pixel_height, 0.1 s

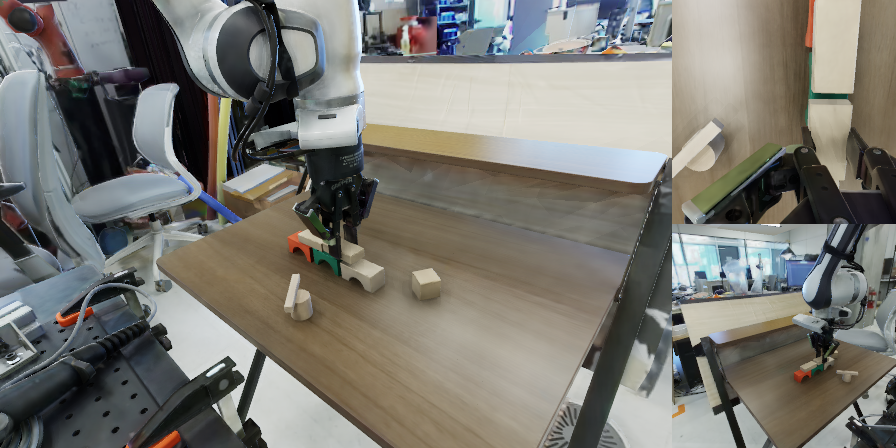R -19 282 491, -1 100 1, 73 0 68, 29. Camera 334, -5 45 89, 99 10 0

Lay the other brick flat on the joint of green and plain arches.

R345246051498500499471
